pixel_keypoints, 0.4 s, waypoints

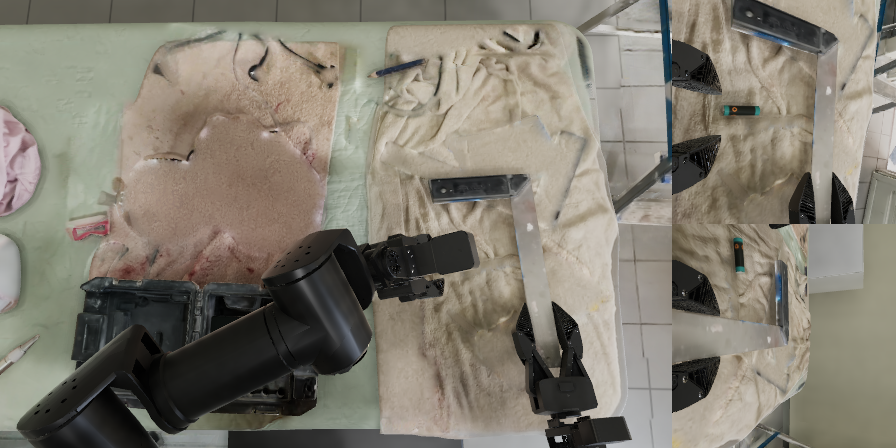R 336 140 794, -5 -89 45, 100 -6 -1, 41. L 164 69 786, 57 5 82, 17 97 -18, 40. Camera 853, -2 -17 -98

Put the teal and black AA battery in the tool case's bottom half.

R720735500696623499708622500 L570566504605587504598538503
